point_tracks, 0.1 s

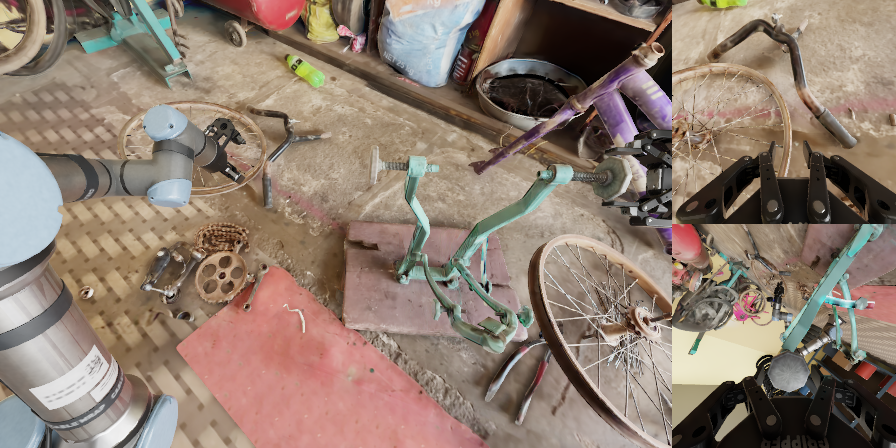R 410 -70 466, -100 -6 4, -6 100 -1, 76. L -296 -146 914, 15 18 97, 77 60 -22, 46. Camera 751, -1 -57 -82
0: (693.7, 181.5, 0.460)
1: (611.2, 145.5, 0.466)
2: (608.1, 209.5, 0.465)
10: (213.6, 158.9, 0.797)
11: (243.1, 180.9, 0.907)
12: (227.4, 168.2, 0.921)

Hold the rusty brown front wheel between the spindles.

0: (693.8, 181.5, 0.460)
1: (611.3, 145.5, 0.466)
2: (608.2, 209.4, 0.465)
10: (216.3, 160.5, 0.815)
11: (245.0, 182.1, 0.924)
12: (229.6, 169.8, 0.939)
